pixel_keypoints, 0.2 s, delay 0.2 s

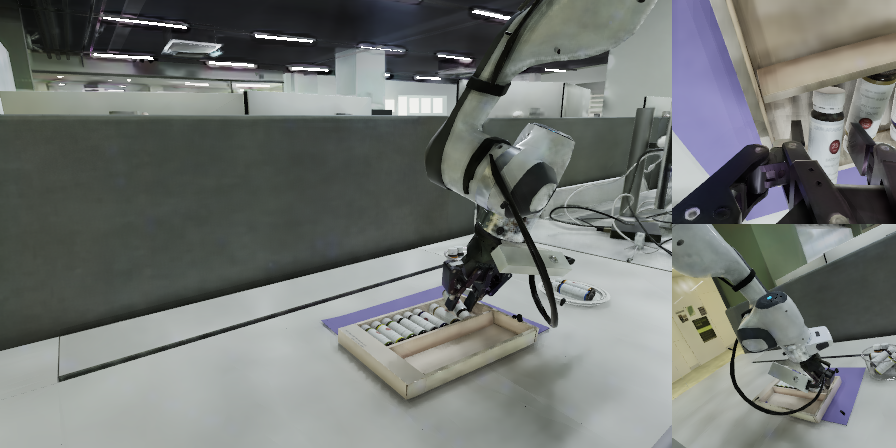R 237 153 747, -25 85 45, -94 -10 -33, 33. Camera 354, -2 -97 -22

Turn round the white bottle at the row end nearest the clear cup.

R650543499634621497614620500
